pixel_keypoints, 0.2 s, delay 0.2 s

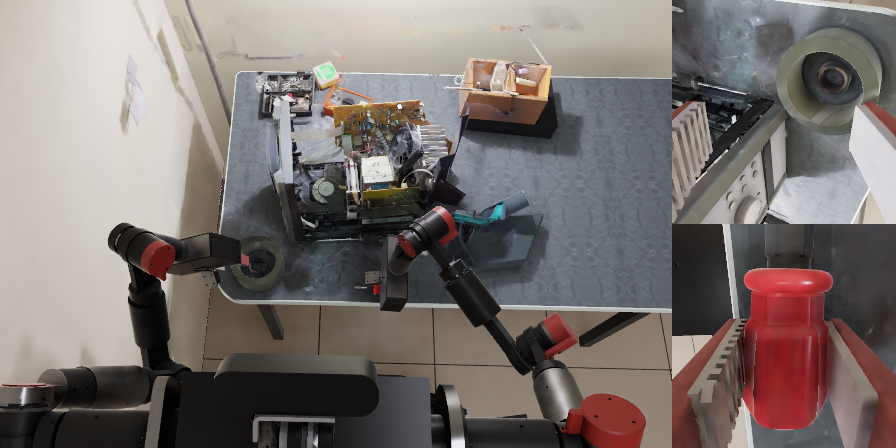R 113 147 1397, -8 38 92, 6 -92 38, 27. L -209 78 1235, 43 19 88, -90 21 39, 52. Camera 1383, -1 -38 -92

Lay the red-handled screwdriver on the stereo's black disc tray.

R555540458539574463542552460 L359546500381563501412553499
